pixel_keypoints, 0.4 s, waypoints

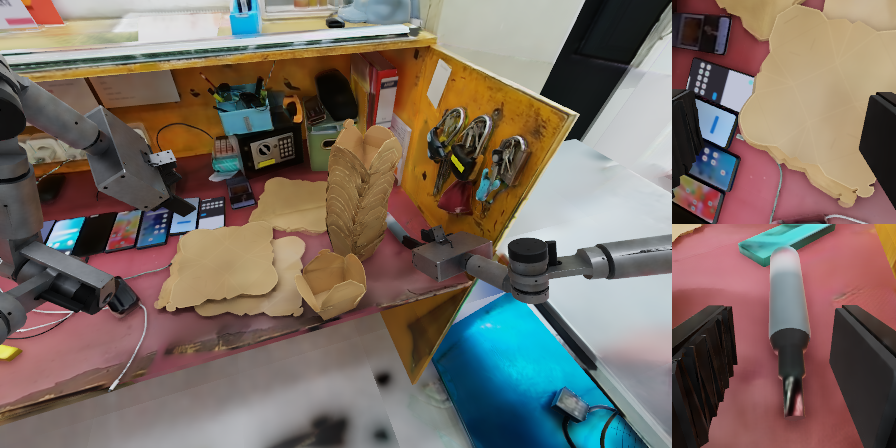R 204 37 734, -37 -23 90, 91 -28 30, 43. L -304 -60 558, 17 32 93, 53 77 -36, 72. Base. Head 0 45. Camera 610, 1 -71 -71

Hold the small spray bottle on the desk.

R614544507571527508589517504 L290405499351481500336428500 B500500500
